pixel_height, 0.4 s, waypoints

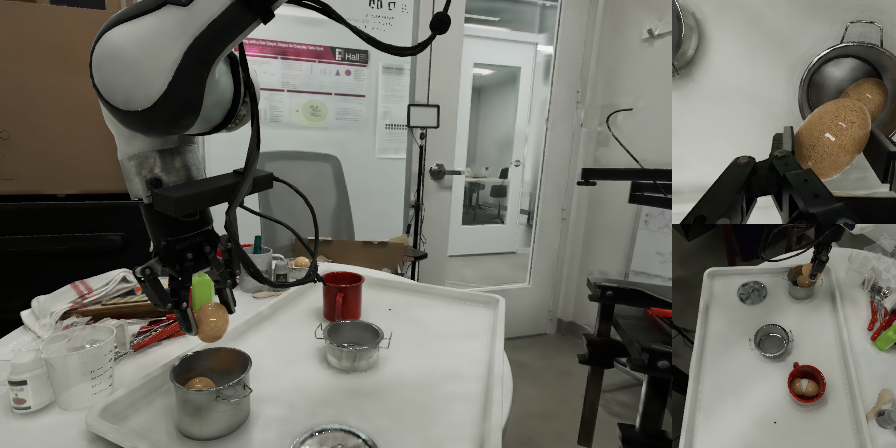R -160 209 449, 24 97 0, -56 14 -81, 54. Camera 331, 0 18 98, 100 -1 0

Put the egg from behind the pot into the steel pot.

R216320127504498489460
